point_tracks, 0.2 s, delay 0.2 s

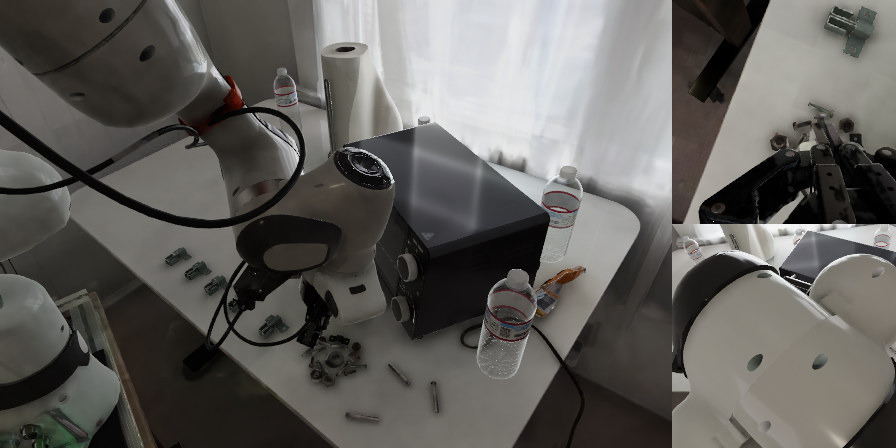R -36 177 725, -20 69 70, 33 -62 71, 5. Camera 647, -9 -78 -62
0: (327.0, 291.7, 0.641)
1: (310.2, 343.0, 0.716)
2: (316.1, 330.2, 0.734)

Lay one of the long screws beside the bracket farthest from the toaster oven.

0: (298.7, 270.8, 0.669)
1: (289.0, 322.5, 0.745)
2: (294.7, 313.3, 0.759)
